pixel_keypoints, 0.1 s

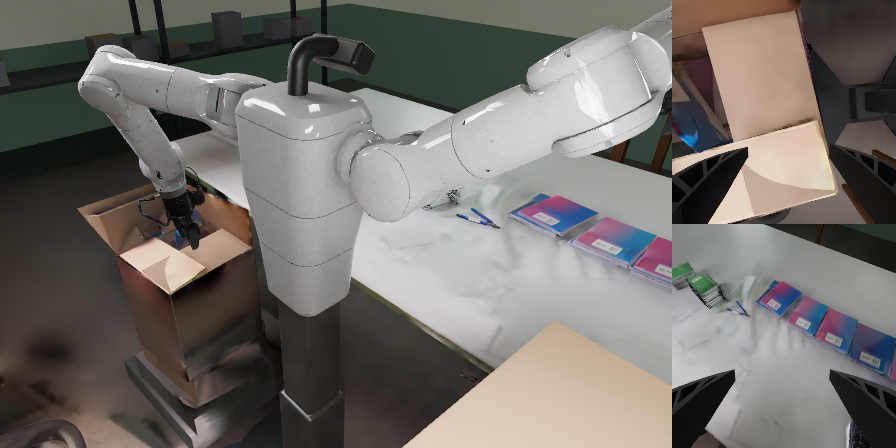R 546 -170 918, 16 40 90, 96 14 -24, 89. L -429 47 1472, 9 81 58, 60 41 -68, 90. Camera 779, 0 -86 -52

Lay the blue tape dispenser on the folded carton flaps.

R826298500764357501833365499 L356450506373515502362490507
